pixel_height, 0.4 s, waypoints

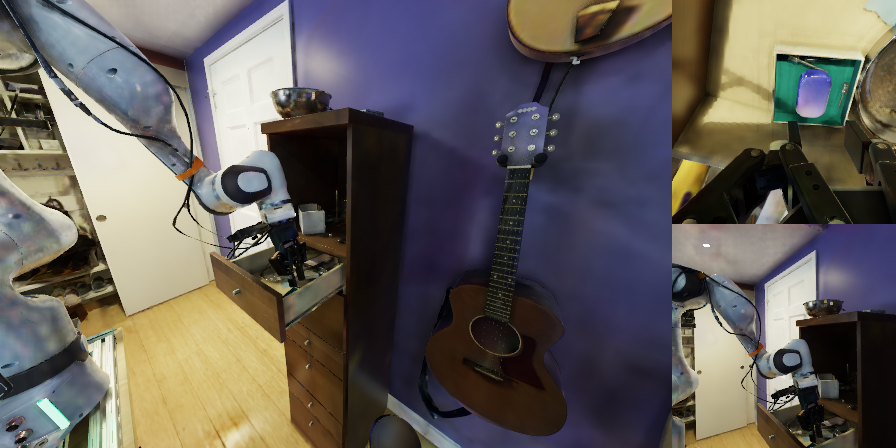R -107 320 515, 25 96 -16, 39 6 92, 37. Camera 489, 0 30 96, 100 0 0

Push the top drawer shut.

R287255247508474504499
